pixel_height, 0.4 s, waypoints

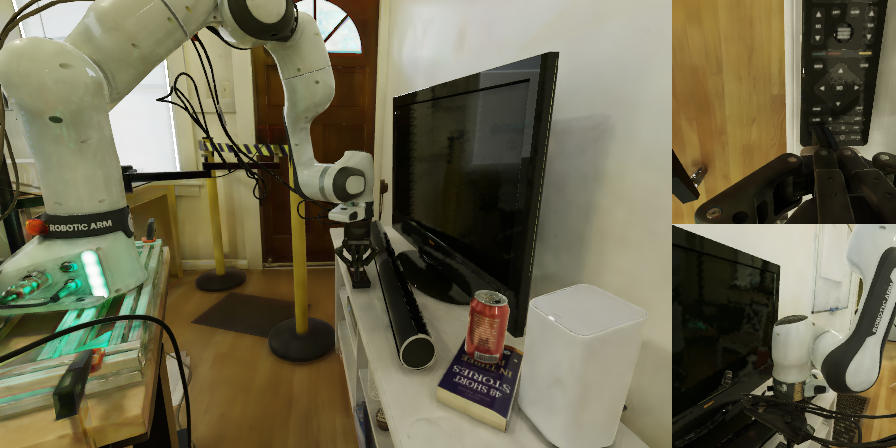R 59 391 859, 0 100 -5, 100 1 9, 0. Camera 433, 0 27 96, 100 0 0

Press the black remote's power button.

R357278035500499500501
